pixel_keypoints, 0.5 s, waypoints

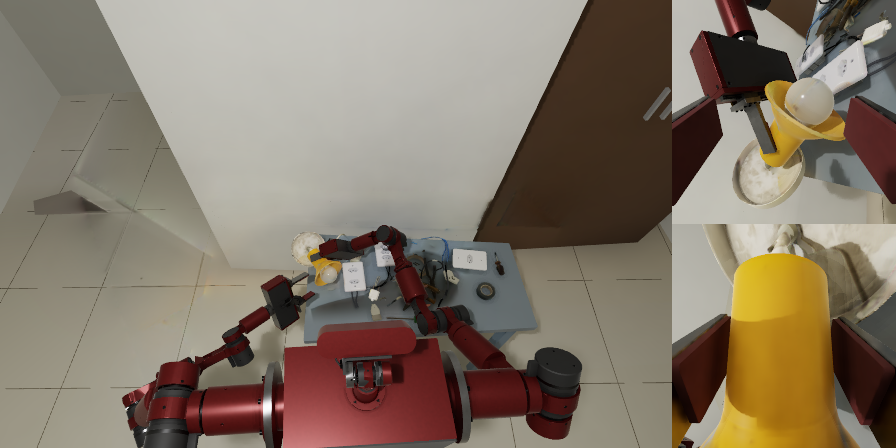R -62 126 1480, -77 32 55, 62 14 77, 52. L -96 203 1350, 74 -44 51, 23 88 42, 71. Camera 1382, -3 -56 -83

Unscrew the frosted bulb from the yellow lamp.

R515534455497540500504544469 L447614504479600502473570506
